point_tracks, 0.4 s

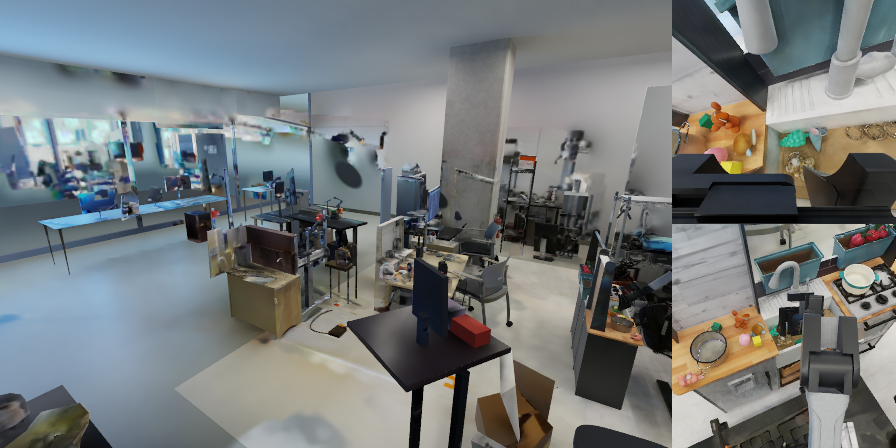R 2234 672 2527, -74 57 36, 53 16 83, 60. Camera 1475, 0 -97 -25
0: (636.9, 302.2, 2.483)
1: (621.5, 310.0, 2.494)
2: (619.4, 309.3, 2.560)

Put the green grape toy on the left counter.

0: (633.6, 305.6, 2.498)
1: (617.2, 312.2, 2.516)
2: (616.6, 312.6, 2.576)
